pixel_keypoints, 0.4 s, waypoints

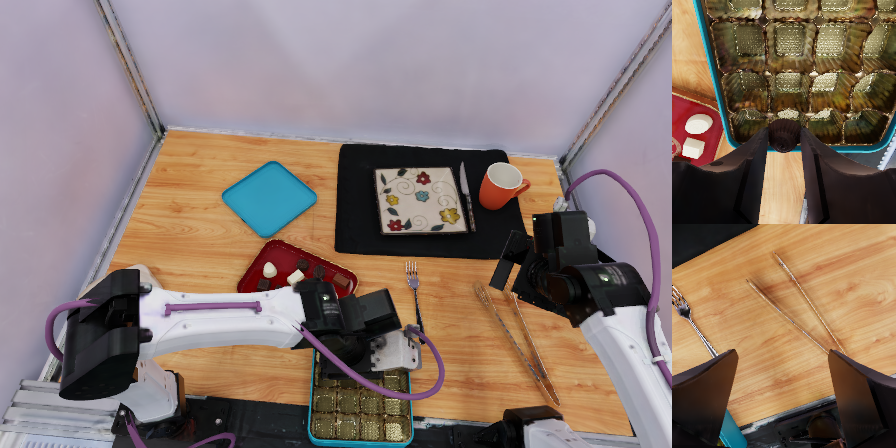R 335 114 728, 25 2 97, 90 37 -24, 84. L 11 253 737, 28 56 78, -3 82 -57, 29. Camera 847, 3 -56 -83

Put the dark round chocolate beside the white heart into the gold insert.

L496690495518737499519704490
